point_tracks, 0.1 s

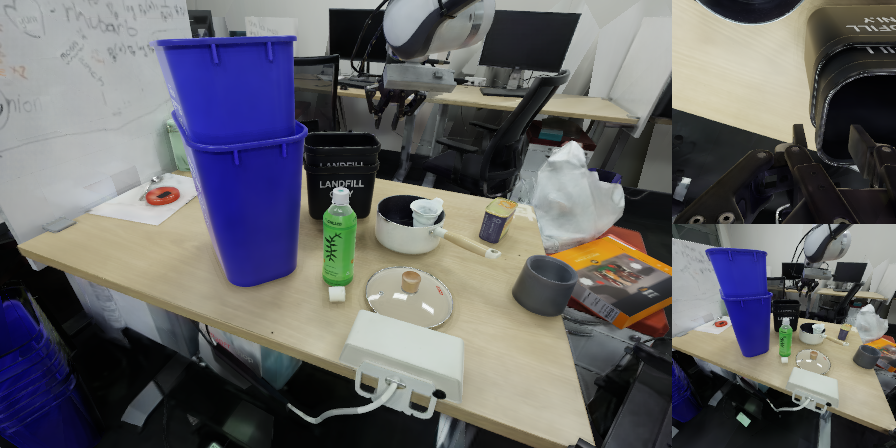R 119 -238 781, -12 59 79, -99 -2 -14, 38. Camera 469, 3 -85 -53
0: (400.1, 75.8, 0.685)
1: (397.7, 124.6, 0.785)
2: (374.2, 123.1, 0.777)

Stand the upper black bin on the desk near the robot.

0: (394.2, 79.4, 0.692)
1: (393.2, 127.3, 0.791)
2: (369.5, 125.7, 0.784)
